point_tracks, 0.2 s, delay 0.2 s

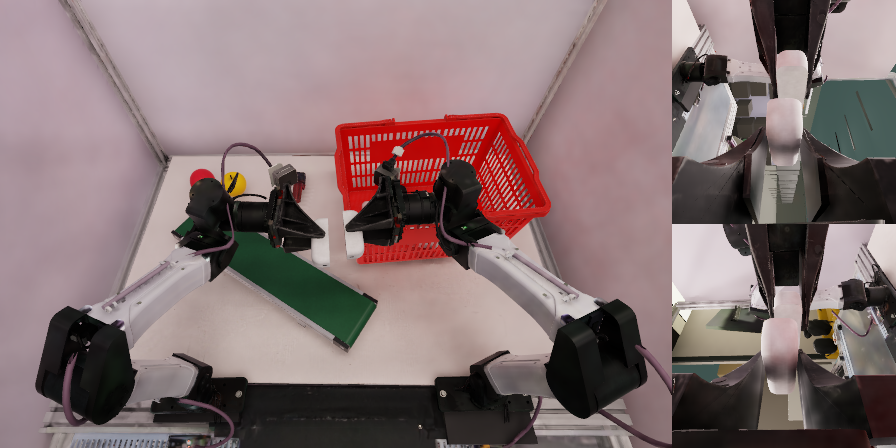R 29 10 637, -100 7 -1, 3 57 82, 27. L -30 15 644, 100 0 -3, -3 -56 -83, 28. Camera 872, -2 -56 -83
0: (421.0, 224.9, 0.637)
1: (352.6, 221.7, 0.617)
2: (352.5, 236.9, 0.656)
10: (251.5, 232.8, 0.647)
11: (318.0, 225.1, 0.624)
12: (319.8, 239.7, 0.663)

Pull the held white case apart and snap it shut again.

0: (420.1, 224.8, 0.638)
1: (351.7, 226.1, 0.630)
2: (351.7, 232.5, 0.646)
10: (252.6, 228.9, 0.646)
11: (319.8, 224.1, 0.635)
12: (320.6, 230.3, 0.651)
